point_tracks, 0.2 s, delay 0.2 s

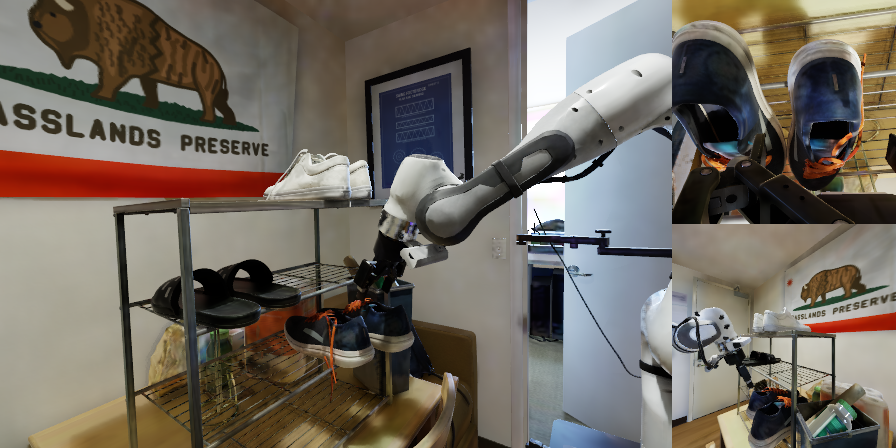R 88 172 779, -26 89 36, -73 6 -68, 88. Camera 608, -3 -100 -5
0: (388.9, 252.6, 0.736)
1: (386.8, 291.2, 0.816)
2: (357.3, 300.7, 0.743)

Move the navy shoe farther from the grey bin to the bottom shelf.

0: (381.6, 256.6, 0.726)
1: (378.0, 293.8, 0.810)
2: (347.5, 303.4, 0.736)
